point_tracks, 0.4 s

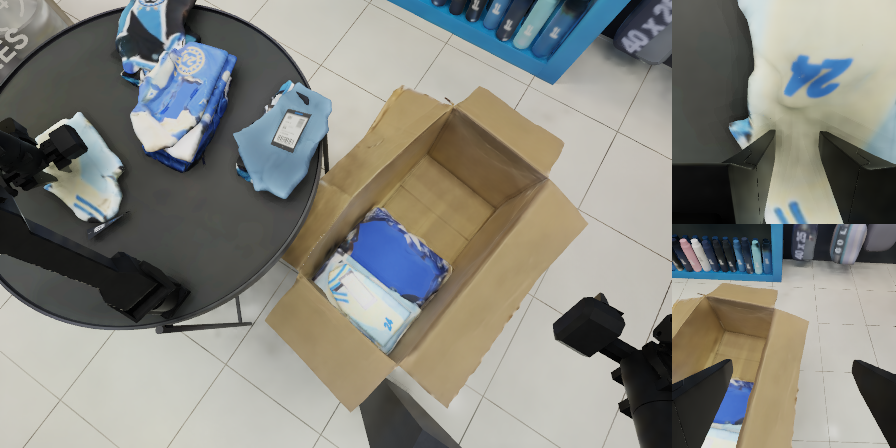R 369 120 450, 42 -45 79, 85 50 -16, 86. L -586 -107 773, -7 14 99, 80 -59 14, 30. Camera 753, 0 -26 -97
0: (663.1, 401.6, 0.355)
1: (593.5, 297.9, 0.458)
2: (677.5, 344.6, 0.441)
10: (14.9, 155.0, 0.655)
11: (70.8, 167.1, 0.777)
12: (49.6, 180.4, 0.770)

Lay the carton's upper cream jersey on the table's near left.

0: (663.2, 401.6, 0.355)
1: (593.4, 297.8, 0.458)
2: (677.6, 344.7, 0.441)
10: (-0.4, 133.1, 0.605)
11: (65.1, 148.8, 0.727)
12: (37.3, 163.3, 0.720)
